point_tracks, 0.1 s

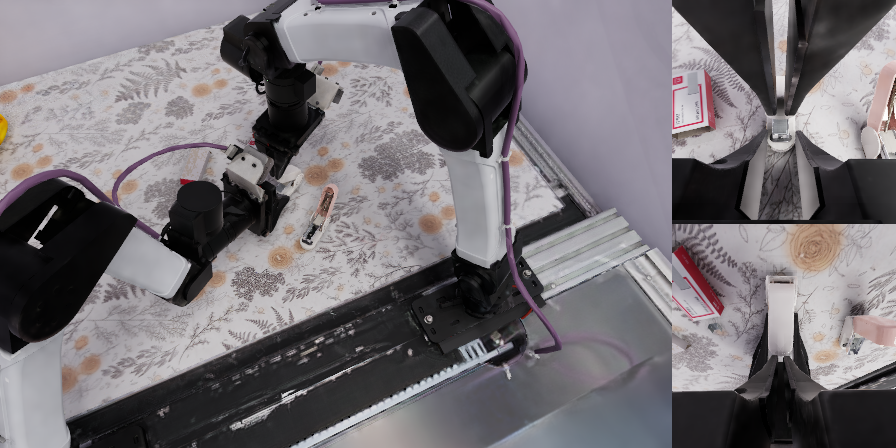R -93 -91 747, -3 47 88, 84 49 -23, 8. L -102 -52 792, 55 -58 60, 82 50 -27, 27. Camera 690, 0 -47 -88
0: (272.4, 118.8, 0.641)
1: (272.2, 164.2, 0.750)
2: (285.9, 172.0, 0.744)
10: (229.0, 234.7, 0.719)
11: (287.7, 200.3, 0.785)
12: (266.4, 187.3, 0.798)

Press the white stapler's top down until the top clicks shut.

0: (275.7, 129.0, 0.665)
1: (277.7, 171.4, 0.775)
2: (290.8, 179.1, 0.768)
10: (228.9, 234.6, 0.719)
11: (284.3, 198.2, 0.787)
12: (269.7, 189.3, 0.796)
